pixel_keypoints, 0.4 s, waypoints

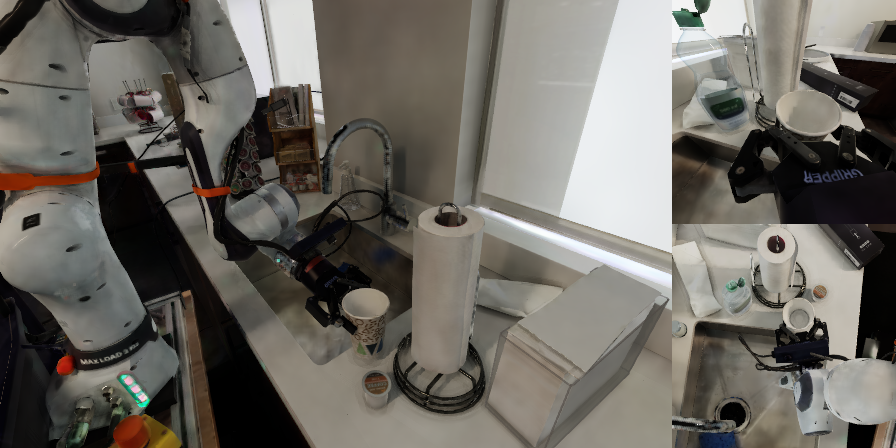R 61 179 629, 74 56 -37, -63 41 -66, 80. Camera 564, -9 -87 -49

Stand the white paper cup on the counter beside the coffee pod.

R483604475546641478513695472
